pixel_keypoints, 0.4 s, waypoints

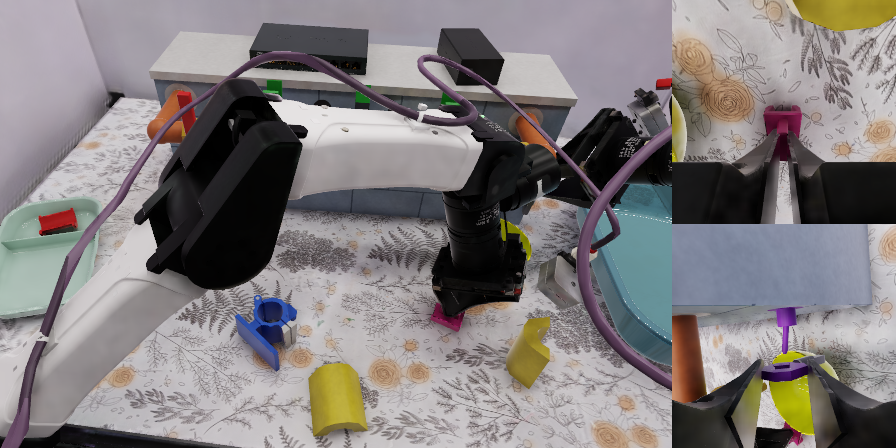R 295 -65 638, -43 -14 89, 66 63 41, 38. L 159 111 597, 26 80 54, -42 60 -68, 8. Camera 519, 4 -72 -69

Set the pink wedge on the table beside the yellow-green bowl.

R793440501705426513711440488 L608520501615646490623607512
